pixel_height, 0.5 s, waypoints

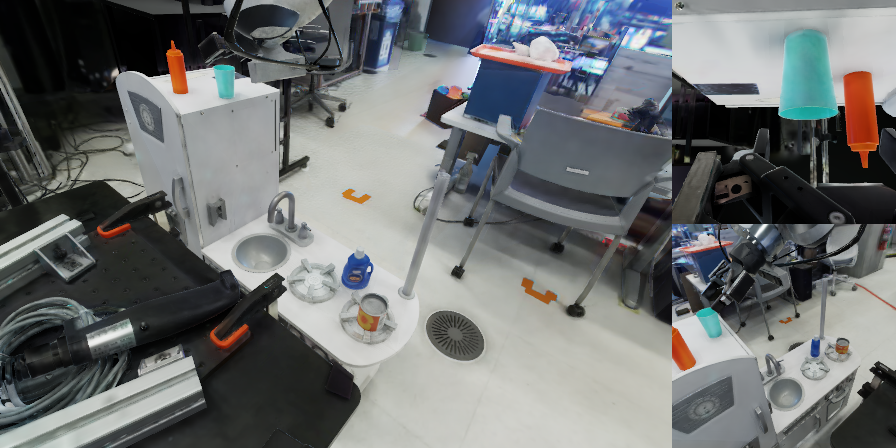R -237 204 836, -64 55 54, -64 0 -77, 85. Camera 675, 6 61 79, 99 -10 0

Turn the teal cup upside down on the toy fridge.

R225059468535502543499
